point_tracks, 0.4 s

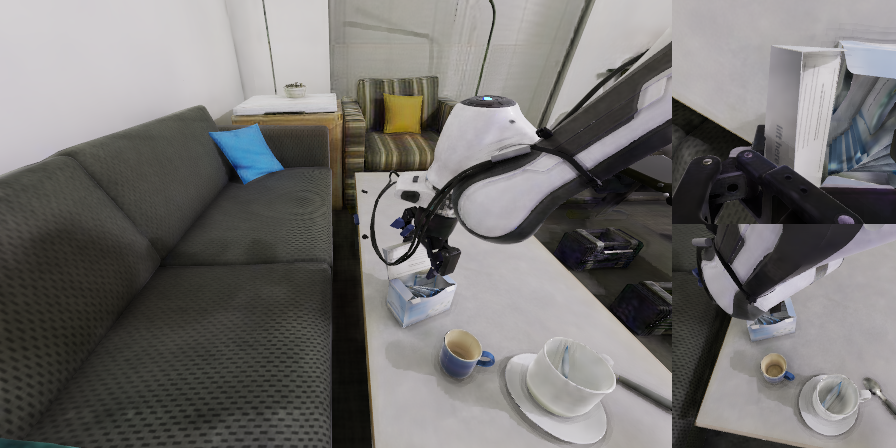R 180 84 598, -7 72 69, 41 65 -64, 88. Camera 511, -2 -84 -55
0: (434.1, 222.6, 0.515)
1: (403.2, 244.8, 0.632)
2: (432.6, 280.8, 0.563)

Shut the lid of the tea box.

0: (456.9, 223.4, 0.465)
1: (422.3, 251.8, 0.579)
2: (458.1, 290.1, 0.503)
